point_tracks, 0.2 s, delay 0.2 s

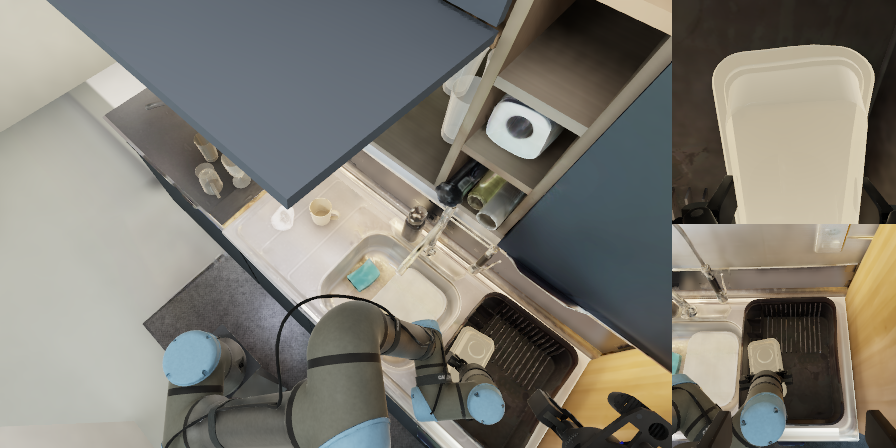R 365 306 605, 30 8 95, 73 62 -28, 88. L 379 412 1121, 17 10 98, -81 -56 20, 78. Camera 1290, 0 -44 -90
0: (594.7, 458.0, 0.491)
1: (538.9, 394.3, 0.620)
2: (601.2, 446.7, 0.590)
10: (474.0, 378.1, 1.004)
11: (452.0, 355.5, 1.131)
12: (481.6, 376.8, 1.111)

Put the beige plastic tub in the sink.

10: (477.8, 378.8, 0.976)
11: (461.0, 359.9, 1.099)
12: (479.1, 372.9, 1.087)
